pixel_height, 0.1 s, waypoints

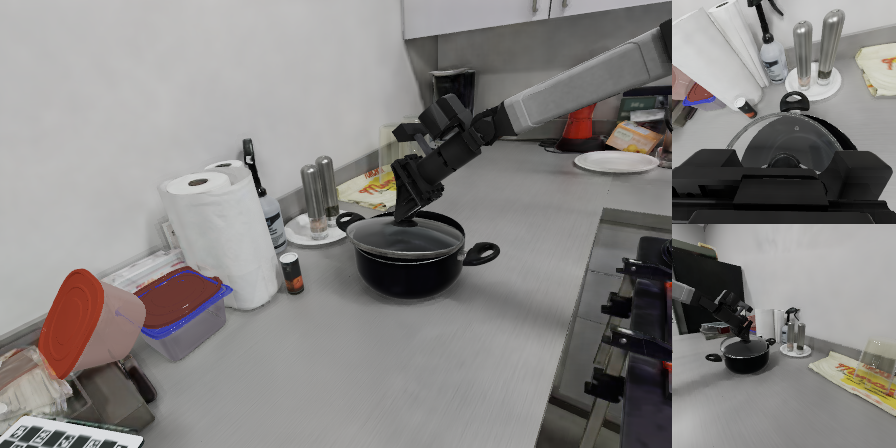R 106 325 663, -69 62 37, 60 21 77, 42. Camera 483, -6 44 89, 99 13 0

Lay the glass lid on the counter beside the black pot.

R401208171504501502458
